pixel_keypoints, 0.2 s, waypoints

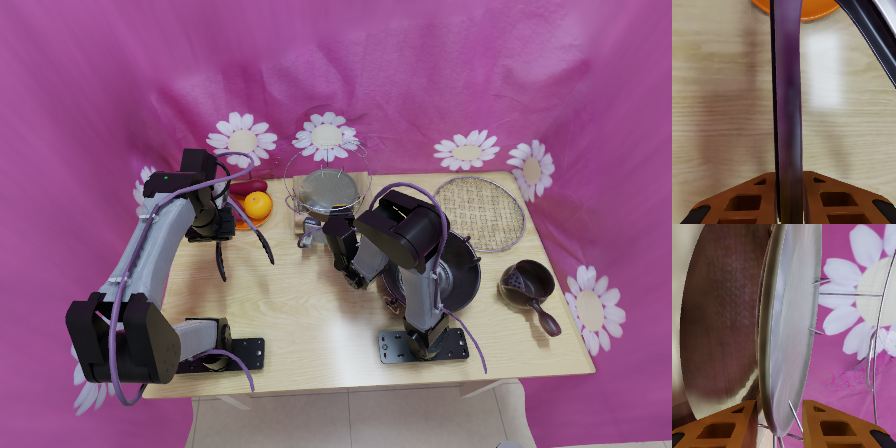R 9 -31 959, -8 -65 76, -2 -76 -65, 18. L -260 23 795, -3 32 95, 100 -8 6, 8. Camera 848, 1 -55 -84

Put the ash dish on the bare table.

R507529501503490499503478504 L368488500389515500381516500
